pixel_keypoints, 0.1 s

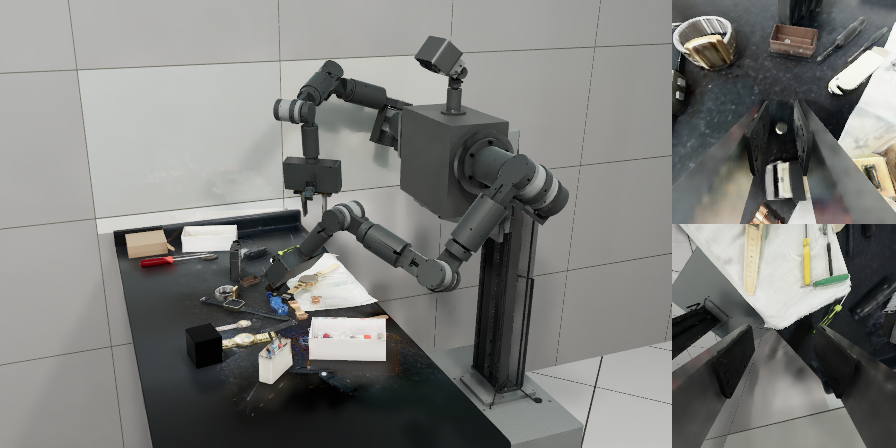R -60 -35 2015, 4 87 49, -96 -9 25, 50. L -164 166 1857, -52 58 62, 59 -28 76, 19. Camera 811, 0 -94 -34

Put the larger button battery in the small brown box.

R477427501493485500467481501 L460558500444590502433600499
